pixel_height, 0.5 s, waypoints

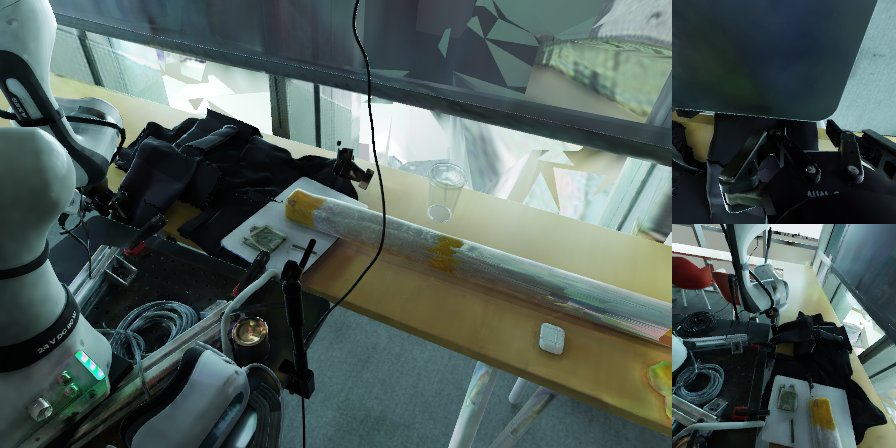R -515 745 845, 12 97 19, -94 5 34, 61. Camera 745, 0 67 74, 100 0 0

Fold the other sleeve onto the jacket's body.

R117217001500500500457
